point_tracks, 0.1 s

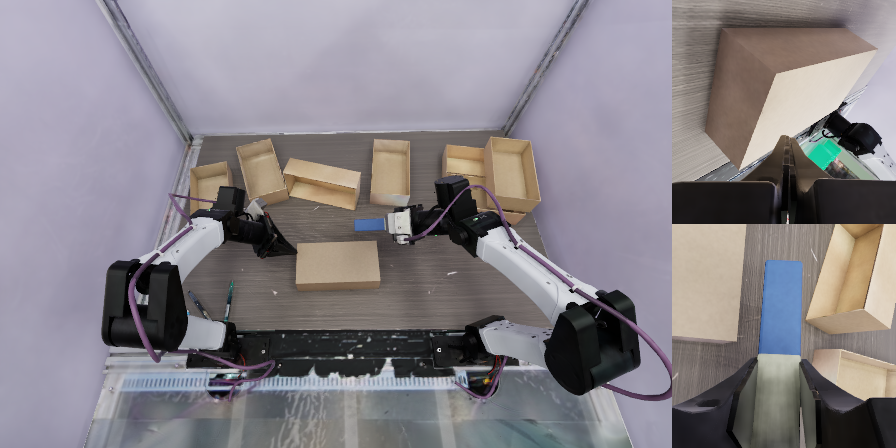R 133 1 799, -82 5 57, -10 -99 -5, 31. L -117 67 838, 71 18 69, 60 -67 -44, 0. Camera 856, -3 -49 -87
0: (436.9, 221.4, 0.731)
1: (389.9, 234.3, 0.800)
2: (388.1, 214.1, 0.797)
10: (251.0, 243.2, 0.756)
11: (293.6, 247.0, 0.833)
12: (289.5, 251.8, 0.842)

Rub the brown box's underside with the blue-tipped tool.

0: (423.0, 215.9, 0.810)
1: (377.1, 222.5, 0.853)
2: (377.3, 215.5, 0.859)
10: (244.2, 250.6, 0.749)
11: (286.2, 254.2, 0.832)
12: (282.4, 259.9, 0.838)
